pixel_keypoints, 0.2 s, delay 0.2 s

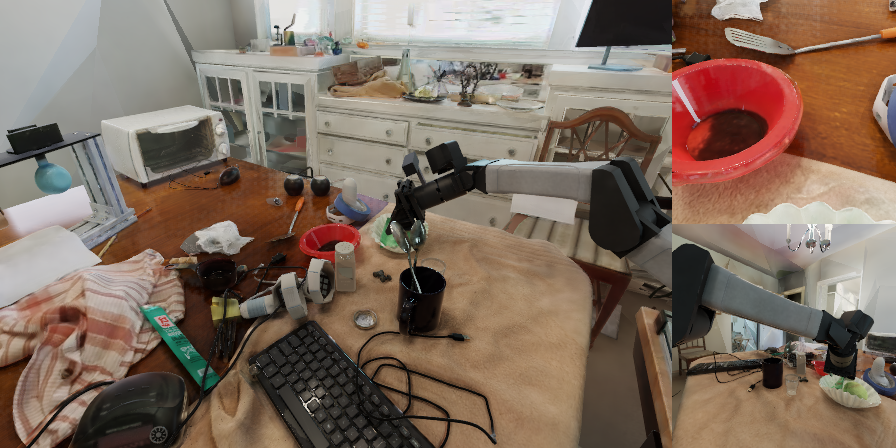R 137 10 857, -84 34 41, 25 -44 87, 36. Camera 509, 0 -86 -51

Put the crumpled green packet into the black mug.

R602477498554509503555497494
